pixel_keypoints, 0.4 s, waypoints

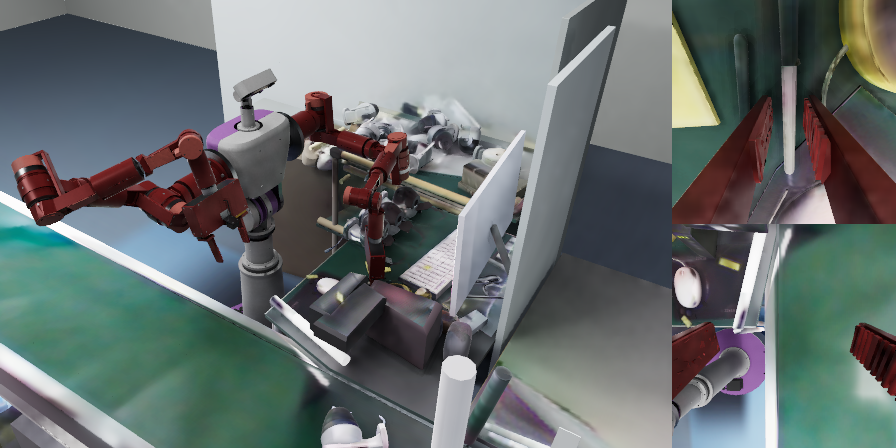R -267 61 1560, 27 88 39, -56 47 -68, 92. L 116 178 1891, 0 82 57, 6 57 -82, 20. Camera 1229, 0 -83 -56

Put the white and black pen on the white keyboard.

L538540501538590502536581498
